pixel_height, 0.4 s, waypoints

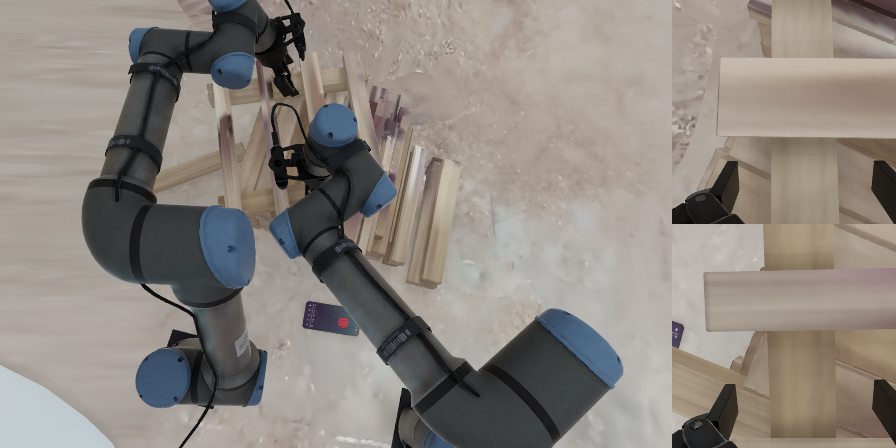R -23 909 318, -18 98 -4, -18 1 98, 88. L -62 909 617, 35 93 6, 18 0 -98, 87. Camera 1233, 5 97 25, 100 -5 0

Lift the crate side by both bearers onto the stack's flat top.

R309185400500500500500 L289066398500500500501
